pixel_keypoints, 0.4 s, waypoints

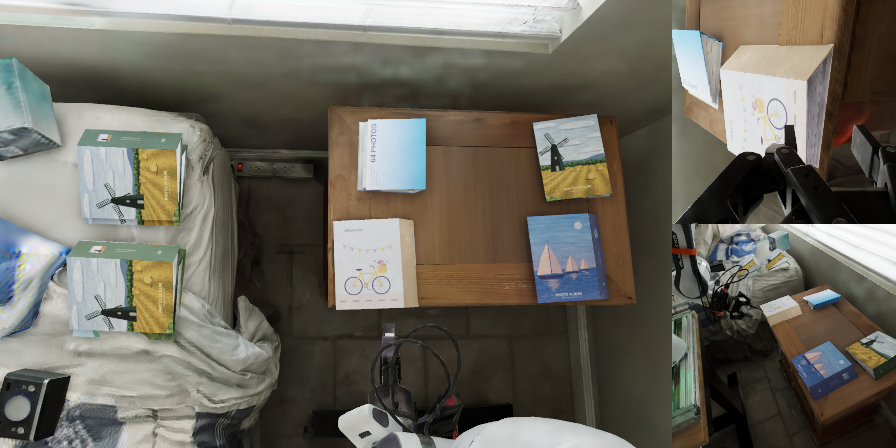R 98 210 833, 7 -64 76, 5 77 64, 46. Camera 876, 8 -16 -98

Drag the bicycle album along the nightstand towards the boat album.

R551755501549647497548679499
